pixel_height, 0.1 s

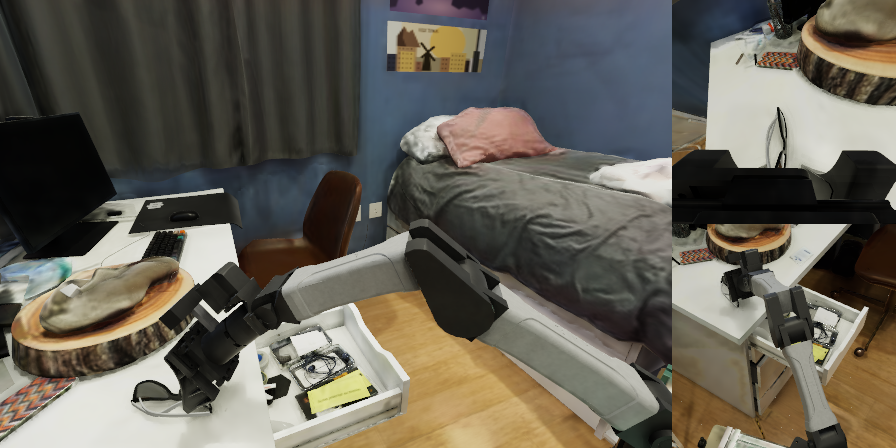R -243 479 399, -77 64 -7, 4 15 99, 51. Camera 497, -1 39 92, 100 2 0

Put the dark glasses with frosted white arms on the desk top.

R200378057500500501499
